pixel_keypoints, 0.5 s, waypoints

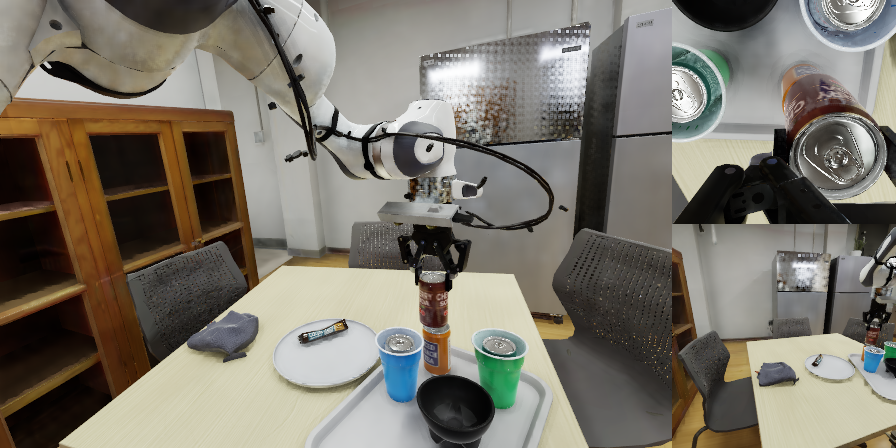R 196 119 660, 9 97 22, -78 -7 62, 58. Camera 501, -10 -97 -24

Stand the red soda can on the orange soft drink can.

R597506505607594527589588489
